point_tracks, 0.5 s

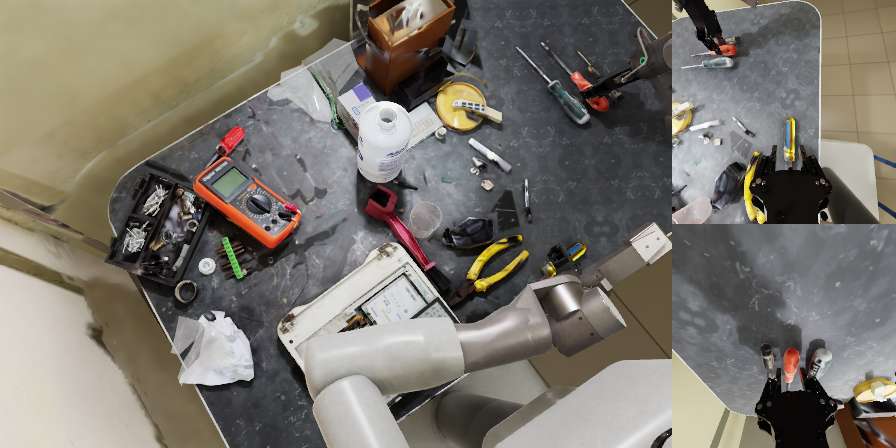R 512 -269 1051, -15 2 99, -83 54 -13, 33. L 406 67 926, 36 -21 91, 61 79 -7, 39. Camera 985, -1 -26 -97
0: (638.2, 69.6, 0.932)
1: (605.2, 81.3, 1.054)
2: (584.7, 94.7, 1.047)
10: (572.0, 283.3, 0.817)
11: (580.1, 275.6, 0.924)
12: (558.3, 248.8, 0.928)

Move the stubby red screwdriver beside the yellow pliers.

0: (644.2, 66.7, 0.897)
1: (613.1, 81.7, 1.020)
2: (589.1, 94.6, 1.013)
10: (559.1, 279.8, 0.769)
11: (568.8, 271.6, 0.877)
12: (545.8, 243.1, 0.880)
